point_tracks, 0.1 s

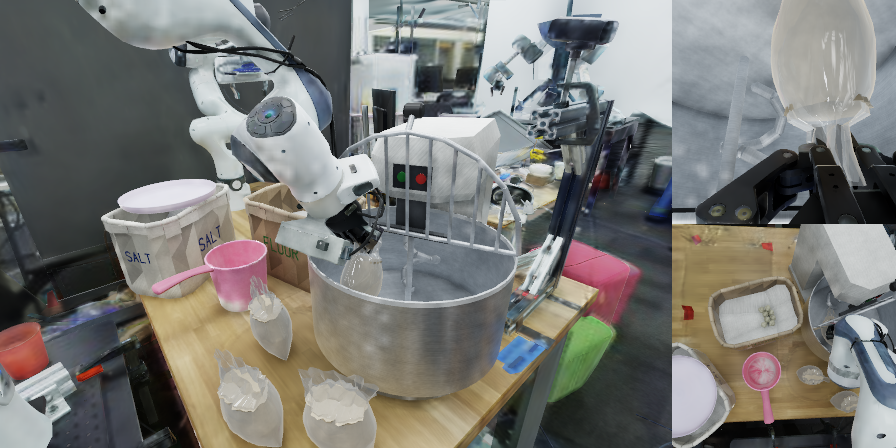R 59 47 667, 41 54 74, -77 -22 59, 14. Camera 508, -4 -91 -40
0: (341.3, 214.0, 0.579)
1: (372.1, 249.5, 0.657)
2: (358.3, 245.2, 0.677)

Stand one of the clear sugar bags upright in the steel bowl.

0: (331.5, 221.0, 0.563)
1: (360.8, 257.6, 0.643)
2: (352.4, 254.6, 0.656)
